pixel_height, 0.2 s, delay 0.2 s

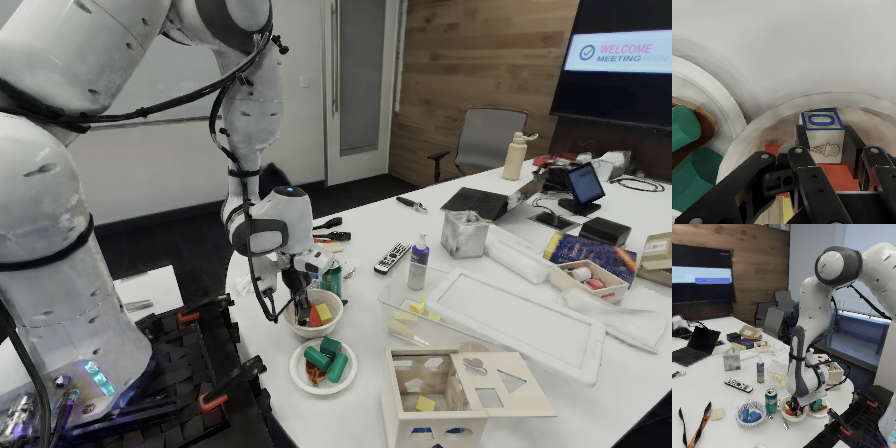R -92 593 630, 1 100 -2, -35 2 94, 29. Camera 636, 0 46 89, 100 0 0

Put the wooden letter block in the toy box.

R299313059500500500471
